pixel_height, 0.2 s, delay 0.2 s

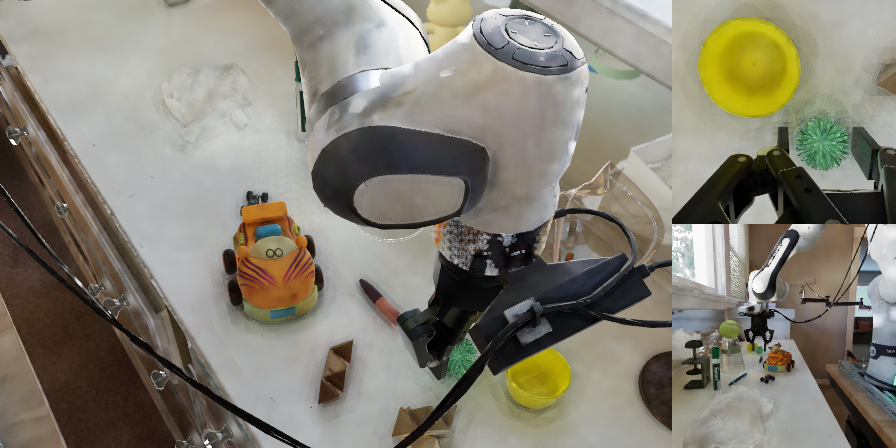R 118 579 375, 1 100 0, -88 1 -48, 51. Camera 603, 0 73 69, 100 0 0

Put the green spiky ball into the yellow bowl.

R460354024500500500449
